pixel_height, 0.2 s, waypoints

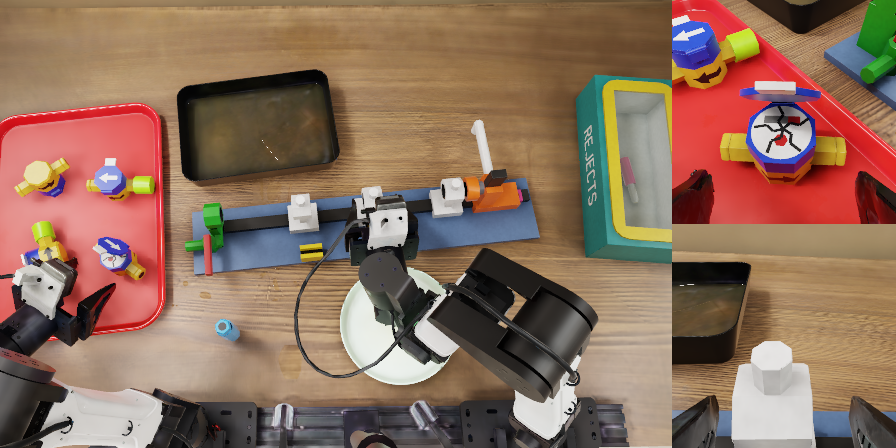R 63 835 308, -10 26 96, 99 -1 11, 64. L -371 833 187, 43 50 75, 86 0 -50, 68. Camera 906, 0 95 31, 100 0 0

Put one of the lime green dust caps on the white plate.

R374202078502499503501 L090278073500500500499
